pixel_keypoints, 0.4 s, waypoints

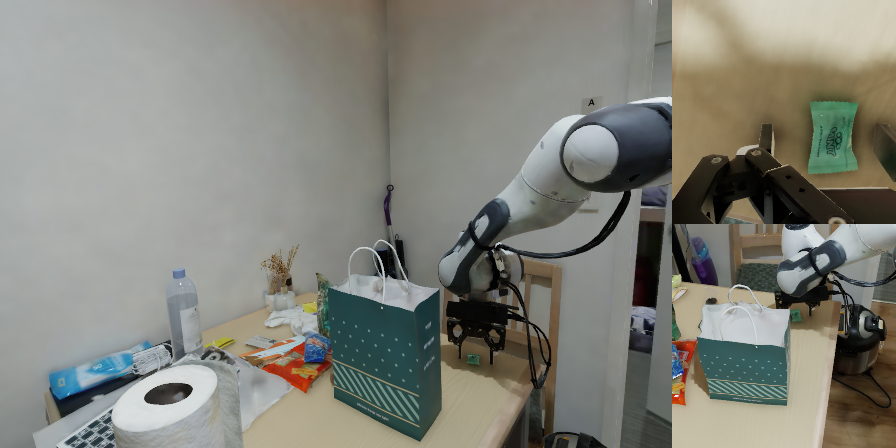R 371 357 874, 6 99 12, -89 0 45, 71. Camera 506, -4 -99 -15

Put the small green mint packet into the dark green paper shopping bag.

R636636503657705504616694507
